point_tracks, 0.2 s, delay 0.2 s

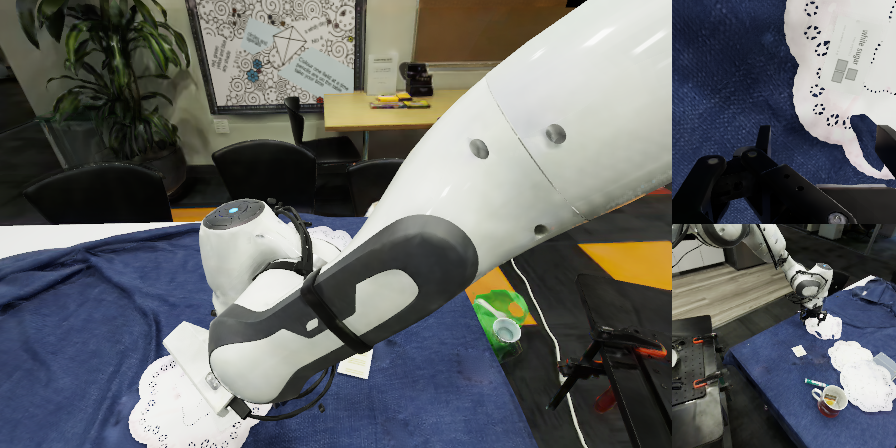R -122 272 547, -3 83 55, -74 -39 55, 78. Camera 579, -2 -83 -56
0: (256.0, 340.4, 0.481)
1: (282.4, 406.1, 0.520)
2: (246.5, 367.2, 0.574)

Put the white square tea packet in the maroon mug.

0: (305.1, 327.5, 0.495)
1: (333.5, 388.2, 0.540)
2: (283.8, 358.9, 0.584)
